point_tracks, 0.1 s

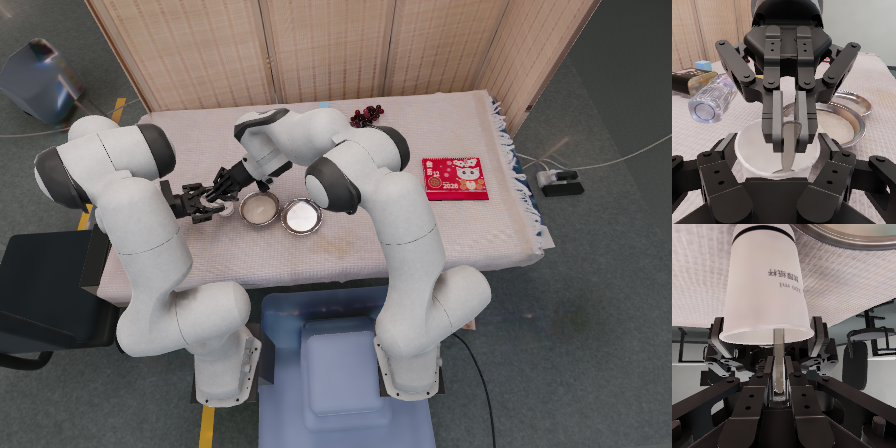R -385 -87 1173, -83 52 21, 40 81 -42, 9. L -379 -81 1208, 88 -22 43, 41 81 -42, 68. Camera 1116, 0 -46 -89
0: (242.1, 174.9, 1.149)
1: (210.8, 192.5, 1.179)
2: (213.3, 199.8, 1.167)
10: (178.0, 206.4, 1.157)
11: (221.5, 209.6, 1.190)
12: (213.8, 188.2, 1.227)

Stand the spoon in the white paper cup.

0: (240.2, 174.8, 1.157)
1: (208.9, 192.2, 1.186)
2: (211.3, 199.2, 1.174)
10: (178.0, 206.7, 1.158)
11: (221.5, 209.8, 1.191)
12: (213.8, 188.3, 1.227)
